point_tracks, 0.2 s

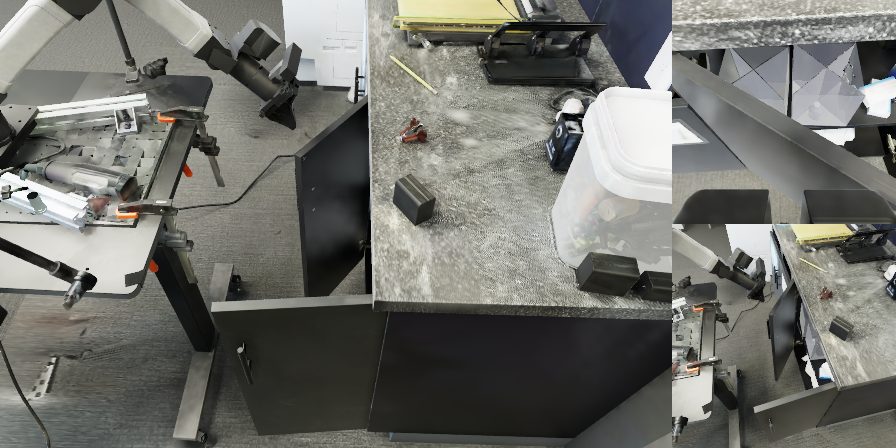R -105 -229 1122, 71 48 52, -8 79 -61, 0. Camera 693, 1 -63 -78
0: (249.3, 93.5, 1.060)
1: (291.5, 122.5, 1.128)
2: (290.3, 128.2, 1.116)

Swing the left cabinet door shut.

0: (265.8, 114.9, 1.089)
1: (305.1, 143.5, 1.157)
2: (303.9, 149.1, 1.144)
